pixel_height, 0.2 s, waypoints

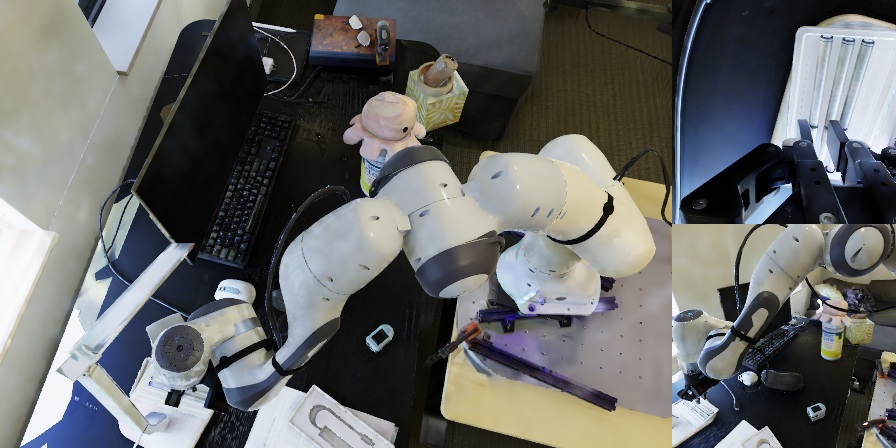R -328 1102 188, -25 97 4, -24 -2 -97, 18. Camera 1161, -1 90 44, 100 1 0

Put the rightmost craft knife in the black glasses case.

R183379043501500498495
